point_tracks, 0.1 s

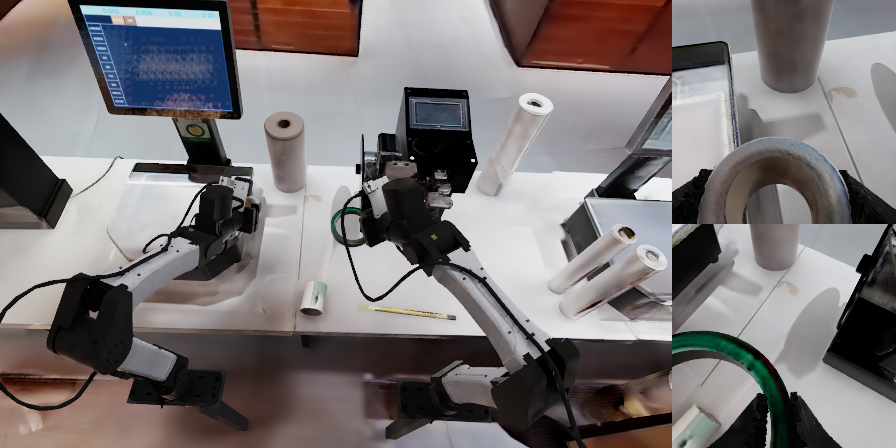R 69 -18 839, -38 -21 90, 87 -40 28, 14. L -229 -48 977, 19 -38 91, 97 22 -12, 60. Camera 1000, 3 -55 -83
0: (395.2, 227.6, 0.731)
1: (360.7, 218.9, 0.834)
2: (373.5, 212.9, 0.844)
10: (226.7, 222.6, 0.868)
11: (262.4, 208.7, 0.972)
12: (233.5, 202.1, 0.981)

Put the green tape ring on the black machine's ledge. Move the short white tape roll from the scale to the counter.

0: (412.6, 222.8, 0.692)
1: (376.2, 212.4, 0.796)
2: (384.3, 208.7, 0.802)
10: (232.2, 220.7, 0.873)
11: (264.2, 205.4, 0.976)
12: (242.6, 200.2, 0.983)
